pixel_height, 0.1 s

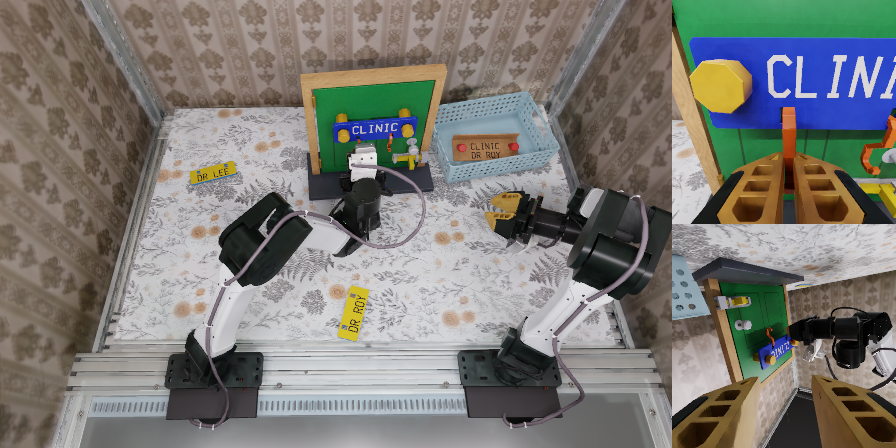R 317 807 490, -88 18 45, -47 -12 -88, 38. L 30 783 632, -6 -1 100, 100 -3 6, 6. Camera 950, -3 87 49, 100 3 0

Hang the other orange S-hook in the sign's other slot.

R493209144500500500501 L359154159498499502494
